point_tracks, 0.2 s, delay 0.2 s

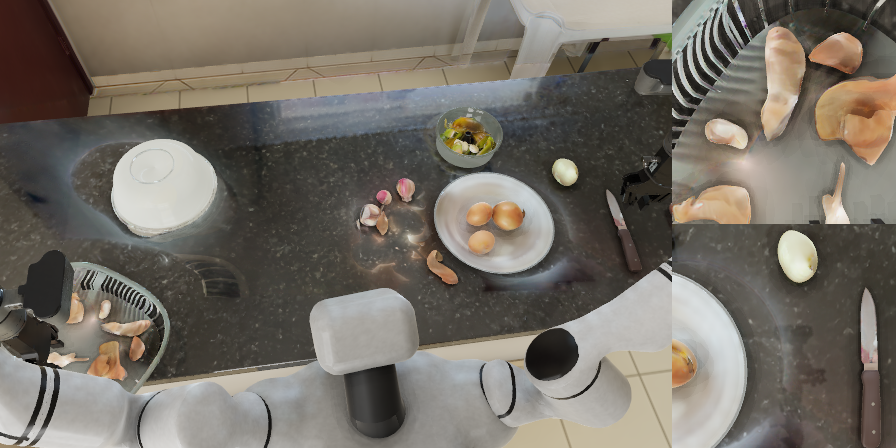R 488 -34 863, 1 52 85, 100 -1 0, 20. L -456 213 859, 0 53 85, 17 83 -53, 37. Camera 883, 0 -52 -85
0: (676.2, 156.3, 0.761)
1: (624.0, 203.0, 0.863)
2: (648.6, 202.8, 0.863)
10: (16.1, 328.4, 0.757)
11: (52.2, 372.9, 0.844)
12: (55.9, 339.0, 0.874)

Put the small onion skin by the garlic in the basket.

0: (676.2, 156.1, 0.761)
1: (624.0, 203.0, 0.863)
2: (648.7, 202.7, 0.863)
10: (22.2, 300.4, 0.714)
11: (58.4, 348.7, 0.803)
12: (65.0, 311.8, 0.833)
